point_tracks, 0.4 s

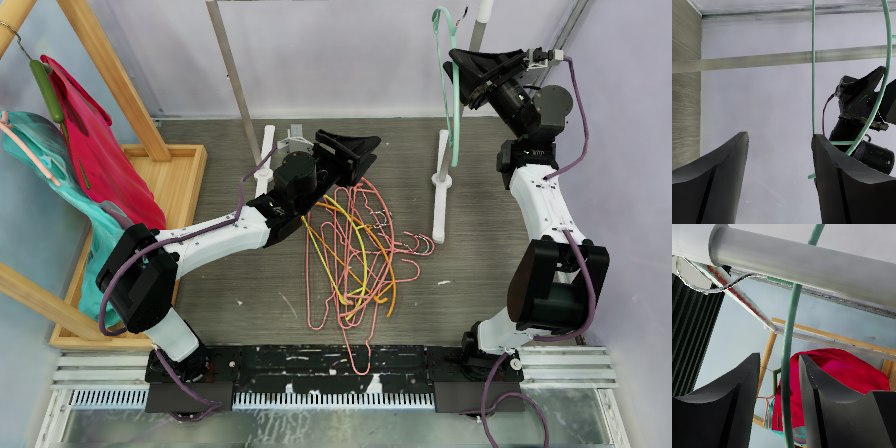R 210 -291 723, -56 -82 14, -6 21 97, 31. L 68 -150 810, 59 -69 41, 5 -48 -88, 50. Camera 941, -1 -49 -87
0: (495.9, 112.7, 0.706)
1: (459.4, 51.3, 0.698)
2: (449.5, 68.7, 0.748)
10: (334.4, 188.2, 0.761)
11: (372.5, 137.0, 0.779)
12: (368.1, 159.4, 0.841)

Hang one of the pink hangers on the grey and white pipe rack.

0: (507.0, 122.4, 0.705)
1: (471.6, 58.4, 0.691)
2: (457.4, 82.0, 0.759)
10: (333.5, 191.0, 0.761)
11: (372.3, 144.5, 0.791)
12: (366.6, 161.8, 0.840)
